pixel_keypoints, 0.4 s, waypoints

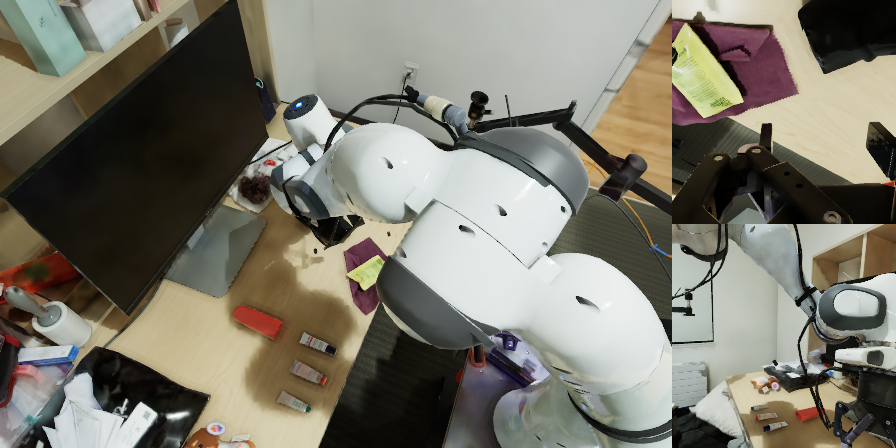R 49 -31 1009, 32 51 80, -22 -78 59, 70. Camera 921, 0 -57 -82

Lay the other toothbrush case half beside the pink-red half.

R549397588573441594555411579
